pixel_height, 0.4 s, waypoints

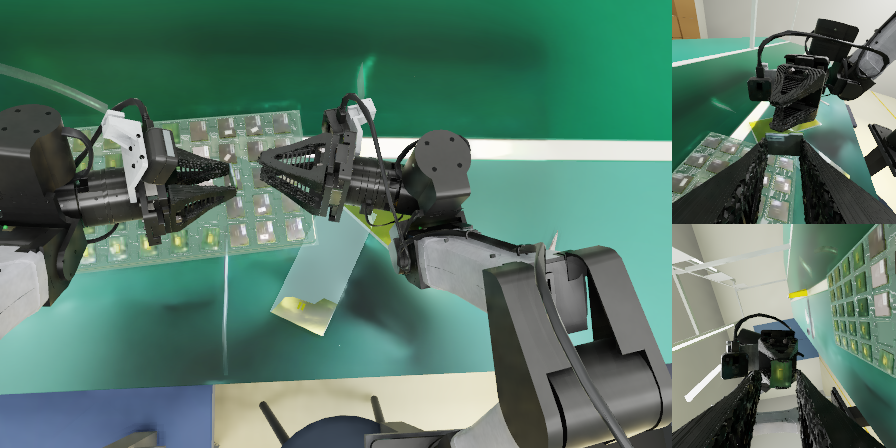R -5 564 218, -99 3 14, 0 98 -21, 32. L -57 561 198, 96 15 24, 27 -21 -94, 29. Camera 712, 12 96 26, 99 -12 0

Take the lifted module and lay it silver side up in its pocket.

R290172146510496478499 L212183149498506530494
